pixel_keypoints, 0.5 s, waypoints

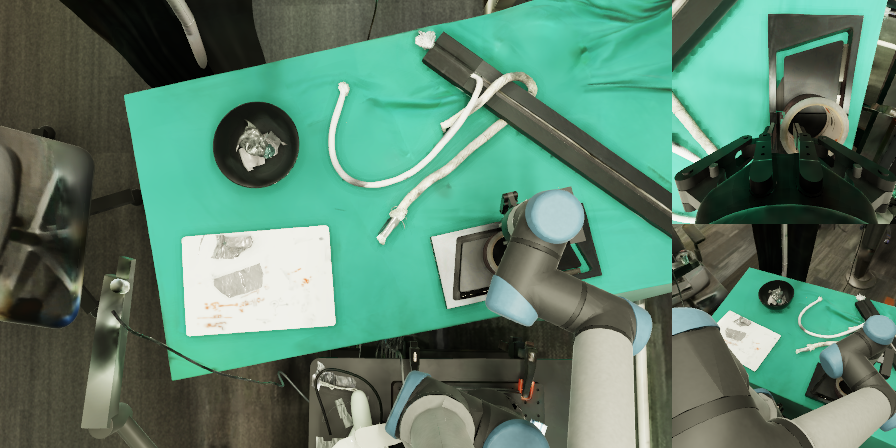R 320 16 1145, 5 10 99, 22 97 -11, 26. Camera 1218, -1 -10 -99

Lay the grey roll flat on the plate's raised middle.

R701497418677486427685528427
